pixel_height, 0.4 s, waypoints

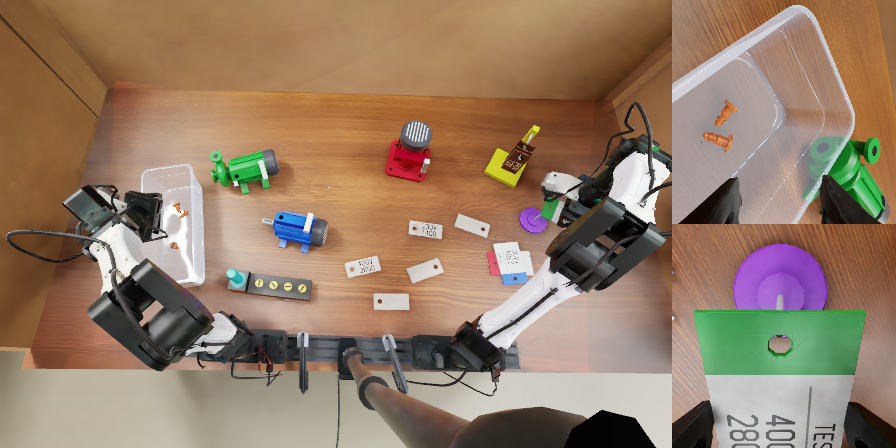R 557 830 347, 0 100 0, 51 0 86, 63. L -433 787 356, -4 73 69, 35 -63 69, 37. Camera 930, -1 93 36, 100 1 0

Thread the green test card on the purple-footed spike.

R566214096499499499495 L156204143500500500501
